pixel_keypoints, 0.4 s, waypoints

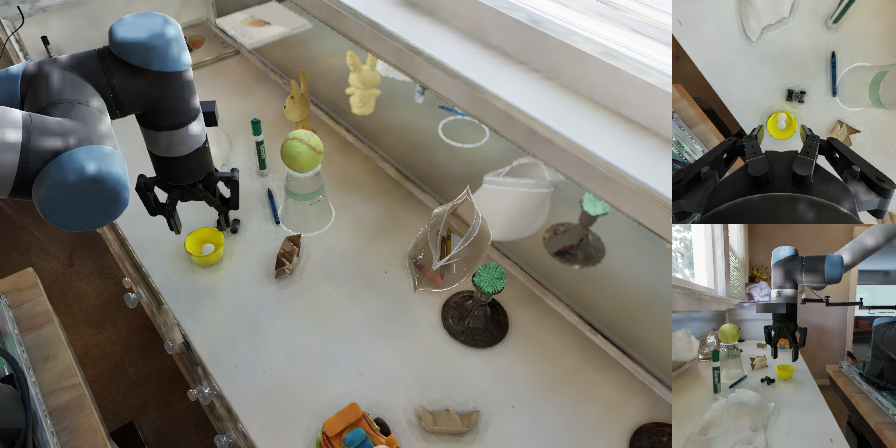R -200 -2 755, 0 68 74, 99 -8 8, 58. Camera 629, 0 -68 -74

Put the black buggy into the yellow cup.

R371386552361477551409478541
